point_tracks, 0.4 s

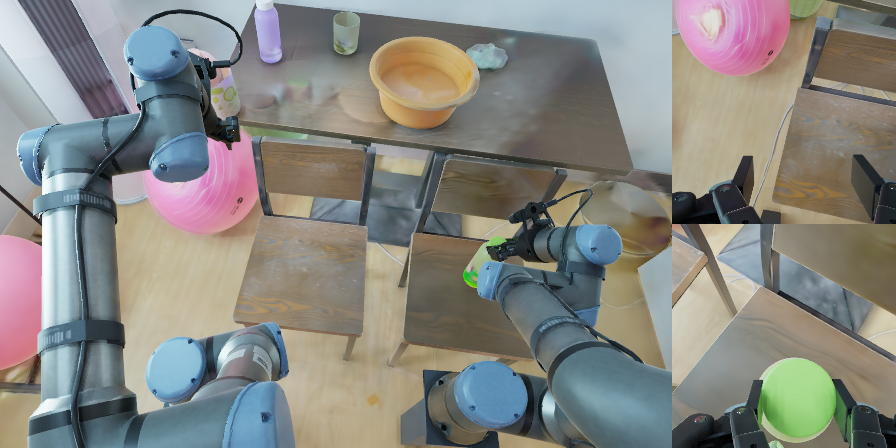R 418 58 1049, -23 6 97, 91 -35 24, 48. L -253 -159 831, -6 20 98, 99 -8 8, 67. Camera 1180, 3 -52 -85
0: (531.3, 245.9, 0.933)
1: (487.9, 251.2, 1.041)
2: (509.4, 241.7, 1.057)
10: (195.0, 119.0, 0.714)
11: (233.2, 144.4, 0.834)
12: (189.4, 147.2, 0.828)

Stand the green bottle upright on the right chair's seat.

0: (521.8, 258.5, 0.983)
1: (487.5, 259.7, 1.096)
2: (496.0, 255.9, 1.103)
10: (195.0, 119.0, 0.714)
11: (233.3, 144.4, 0.835)
12: (189.3, 147.2, 0.828)
